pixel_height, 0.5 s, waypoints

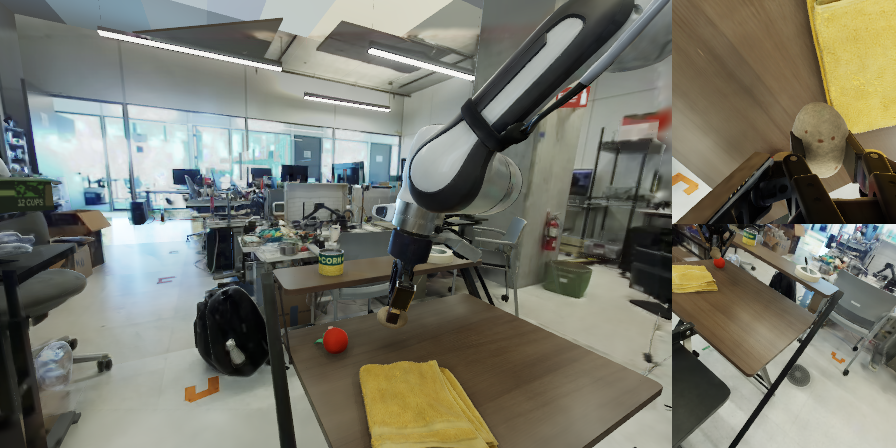R 116 256 487, -17 99 3, -16 1 -99, 32. Camera 372, 0 17 99, 100 -3 0

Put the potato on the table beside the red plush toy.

R379313077500548504468
